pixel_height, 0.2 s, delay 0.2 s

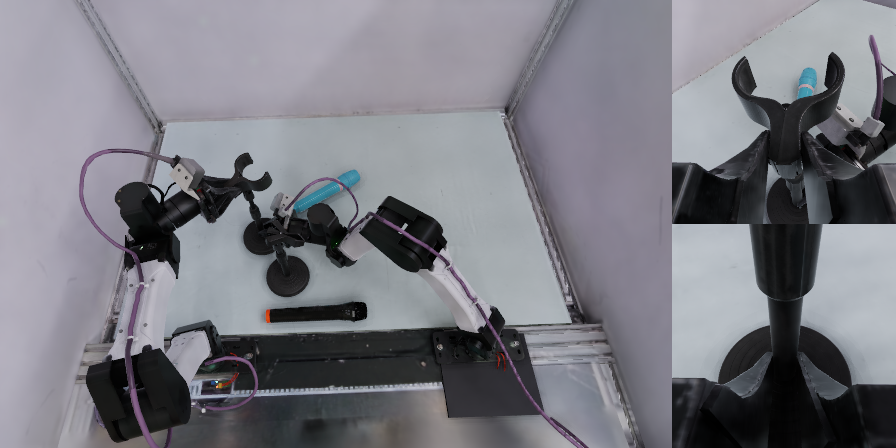R -204 891 488, -97 8 25, 25 1 97, 17. L -231 672 475, 70 4 71, 71 5 -71, 21. Camera 937, -1 87 49, 100 1 0

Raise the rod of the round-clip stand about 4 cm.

R265231044501500501515 L235192251489502495479
